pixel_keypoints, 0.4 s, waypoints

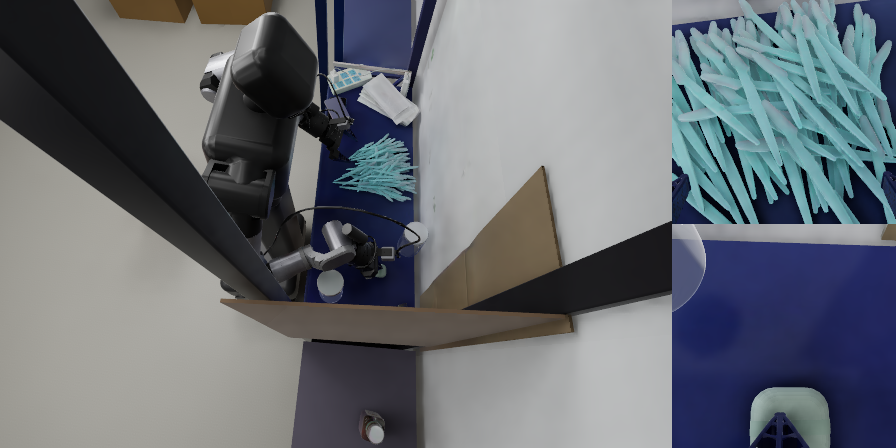R 161 156 1173, 60 33 73, -3 92 -39, 0. L 67 -287 1277, 79 40 46, -24 89 -38, 103. Camera 1176, 0 -39 -92

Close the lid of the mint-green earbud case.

R527553504
